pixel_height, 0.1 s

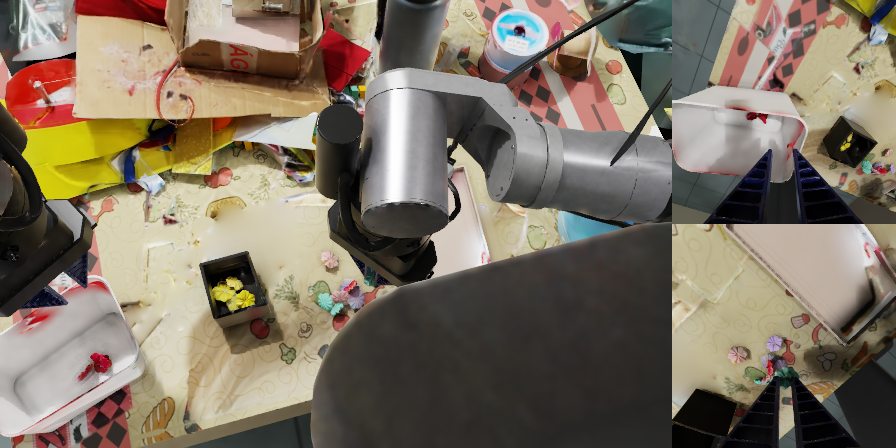R 43 771 233, -1 100 1, 80 1 -60, 14. L -267 680 190, 0 100 0, 70 0 72, 23. Camera 836, 0 93 36, 100 0 0

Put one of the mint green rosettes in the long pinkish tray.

R374274065500500500486 L070289156500500500499
